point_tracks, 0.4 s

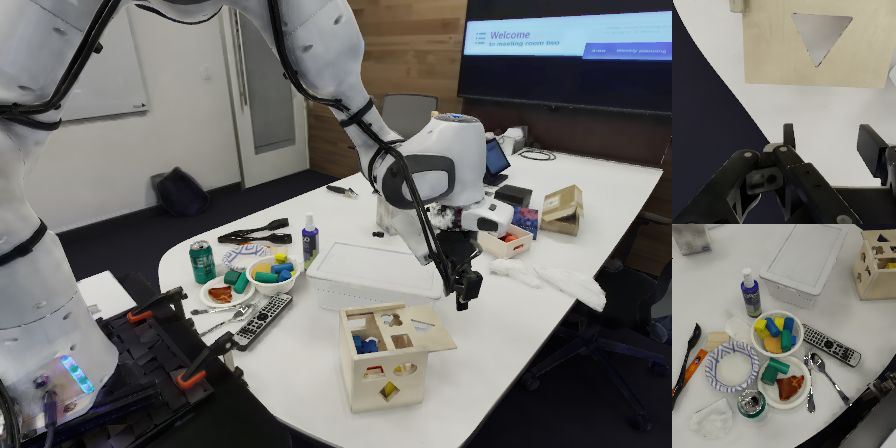R 231 142 709, 13 88 45, -19 -42 89, 50. Camera 635, -1 -90 -44
0: (456.0, 244.1, 0.655)
1: (464.2, 308.7, 0.678)
2: (446.9, 286.8, 0.740)

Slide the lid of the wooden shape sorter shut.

0: (460.7, 245.9, 0.656)
1: (468.9, 310.1, 0.679)
2: (451.9, 287.9, 0.741)
